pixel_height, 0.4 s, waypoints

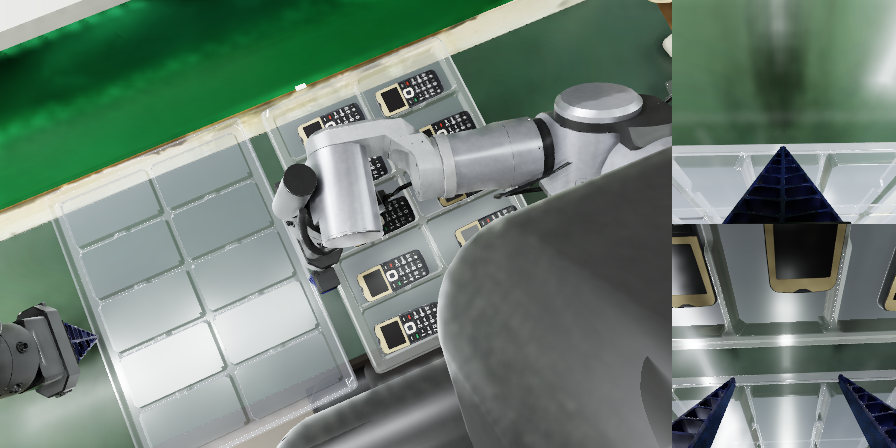R -57 864 100, -17 98 -8, 41 -1 -91, 103. L -366 857 -41, 17 98 8, -42 0 91, 0. Camera 899, 0 99 15, 100 0 0

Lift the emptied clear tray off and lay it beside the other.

R292249030500500502501 L097338030500500498500
